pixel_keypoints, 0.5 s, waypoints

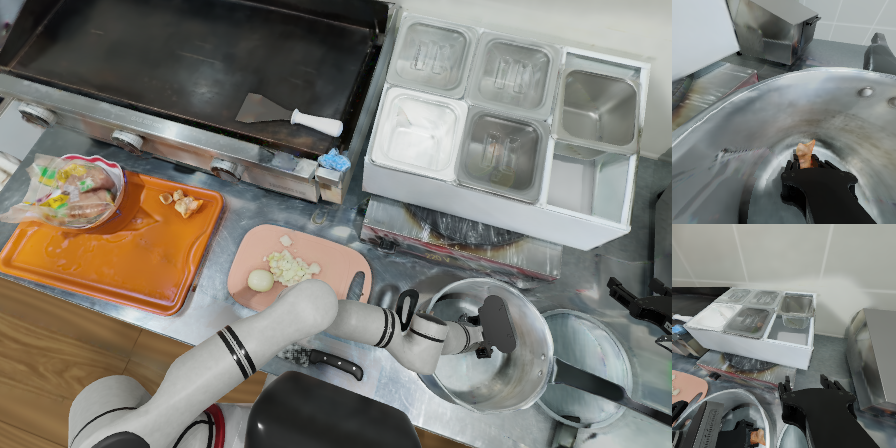R 487 102 594, 1 -45 89, 100 2 -1, 61. L 342 253 829, 61 22 76, 11 93 -36, 29. Camera 901, 0 -36 -93

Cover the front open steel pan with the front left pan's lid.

R858675500772593500826594500 L631669506652683506646654504
